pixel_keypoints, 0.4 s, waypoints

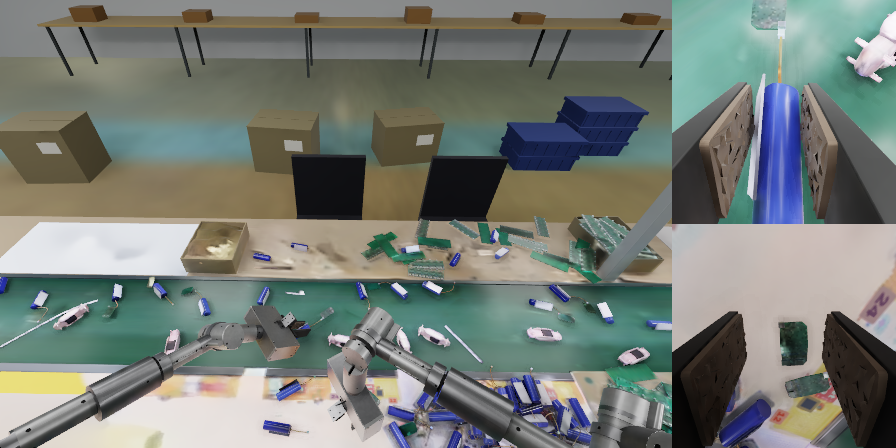R 36 444 744, 0 75 66, -48 -58 66, 37. L -98 308 940, 62 19 76, 58 54 -61, 22. Base. Camera 890, 0 -76 -66

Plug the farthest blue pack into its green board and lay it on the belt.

R521751517526800513512761518 L436662506469662513465654498 B500500500
